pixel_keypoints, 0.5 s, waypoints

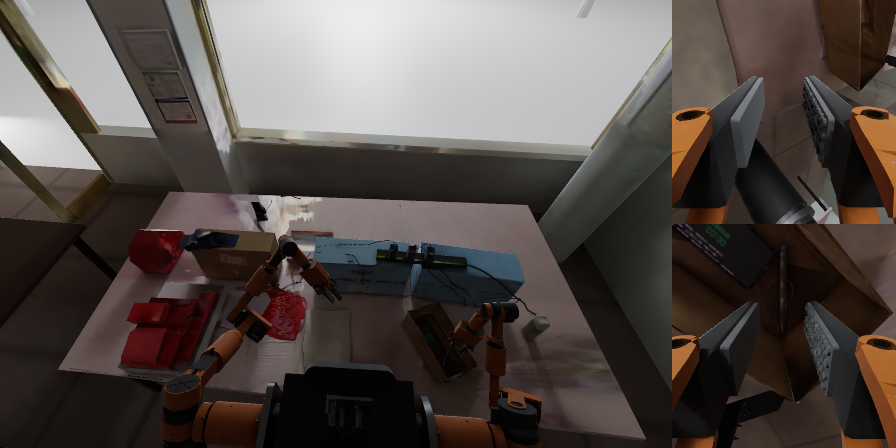R 482 494 1200, 0 67 75, 88 35 -31, 30. L -2 299 1209, 56 73 40, 81 -36 -47, 26. Camera 1419, -1 -66 -75

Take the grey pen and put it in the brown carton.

R633660474614672478631683474 L482581500505607498494613502
